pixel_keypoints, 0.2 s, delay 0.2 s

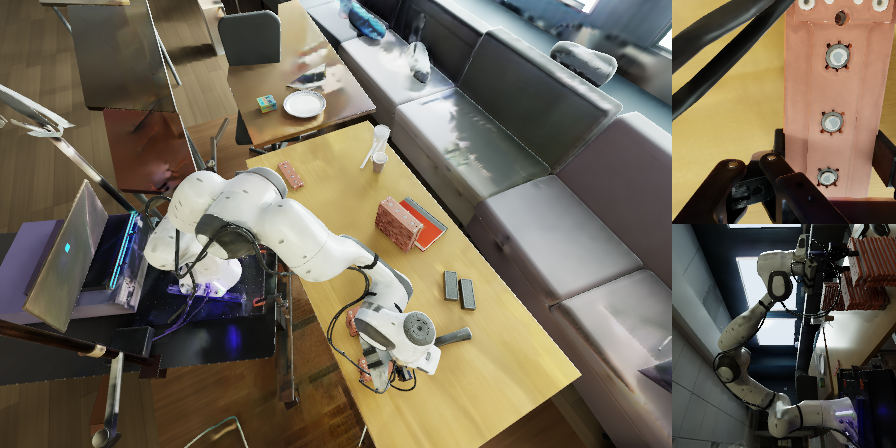R 172 414 907, -1 57 82, -28 -79 55, 61. Camera 1173, 1 -54 -84

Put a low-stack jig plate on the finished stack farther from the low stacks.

R565690497560710514555690488
